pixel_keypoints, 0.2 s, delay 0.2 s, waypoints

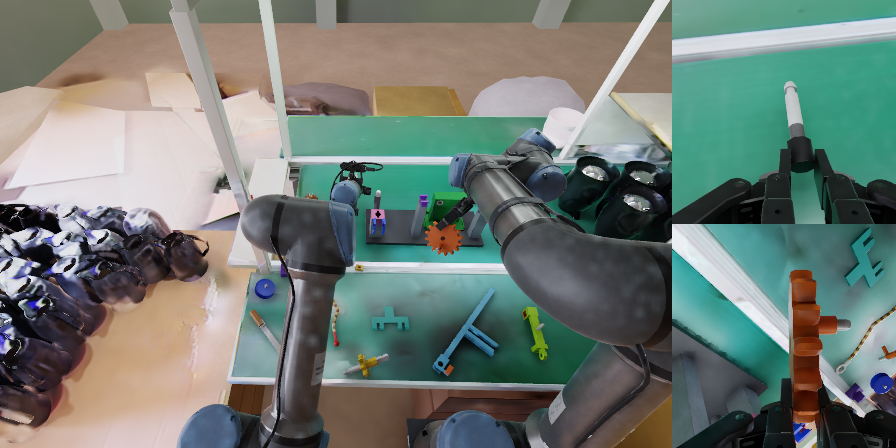R 298 2 935, -54 62 56, -54 26 -80, 15. L 72 -138 1261, 16 -18 97, 98 14 -13, 18. Camera 914, -1 -65 -76

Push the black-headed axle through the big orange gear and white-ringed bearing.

R654450520622490514621494528 L515451500522447501516446499
